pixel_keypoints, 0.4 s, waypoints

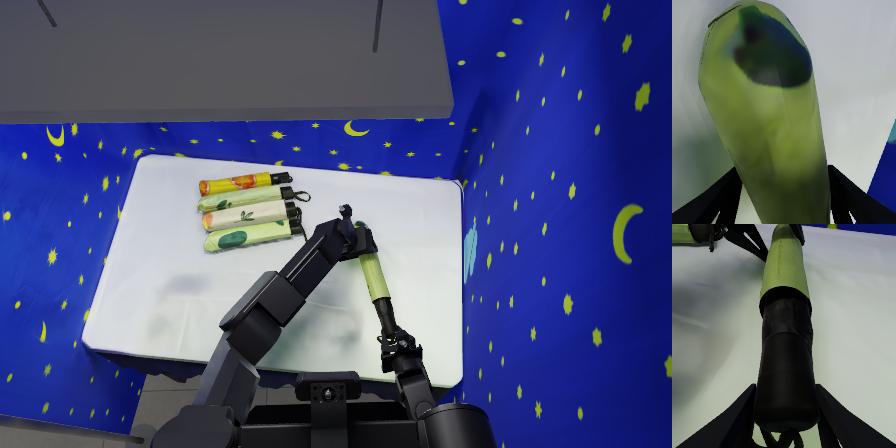R 141 277 1270, -23 -61 76, 97 -22 12, 40. L 81 75 1358, 54 32 78, 84 -28 -47, 58. Camera 1287, 1 -44 -90

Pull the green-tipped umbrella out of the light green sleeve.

R579760476559699480566697476 L506521499540535501517544498
